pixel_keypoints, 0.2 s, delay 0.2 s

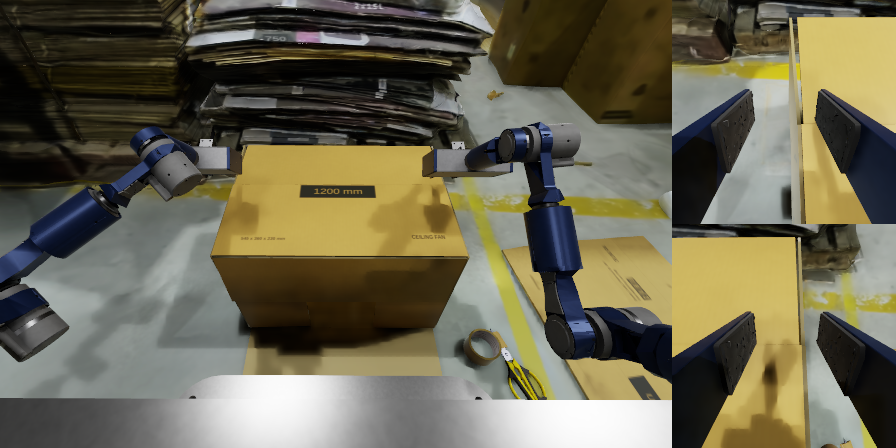R 265 -127 789, -1 -3 100, 100 1 1, 47. L -282 -132 787, 0 -3 100, 100 0 0, 47. Base. Camera 924, 0 -66 -75

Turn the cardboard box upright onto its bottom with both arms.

R626412500592423500621424500 L366408500402420500372420500 B520495501
